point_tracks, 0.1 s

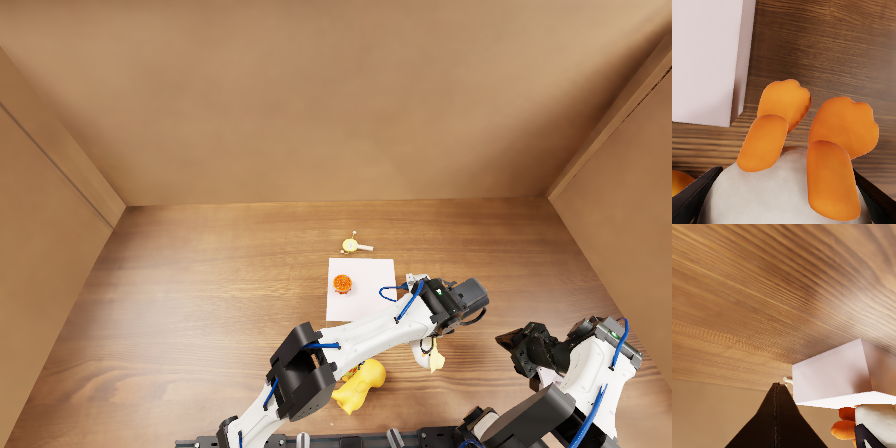R 383 272 724, -34 13 93, -81 46 -36, 0. L 199 231 741, 9 33 94, 99 -15 -4, 67. Camera 873, 0 -63 -78
0: (551.9, 354.3, 0.613)
1: (503.5, 338.4, 0.728)
2: (498.1, 343.6, 0.721)
10: (429.6, 319.0, 0.628)
11: (438.2, 318.8, 0.739)
12: (401.5, 324.0, 0.742)

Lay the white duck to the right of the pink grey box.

0: (551.8, 354.2, 0.613)
1: (503.4, 338.5, 0.728)
2: (498.1, 343.6, 0.721)
10: (440.3, 317.6, 0.641)
11: (446.7, 317.1, 0.752)
12: (412.2, 320.0, 0.757)
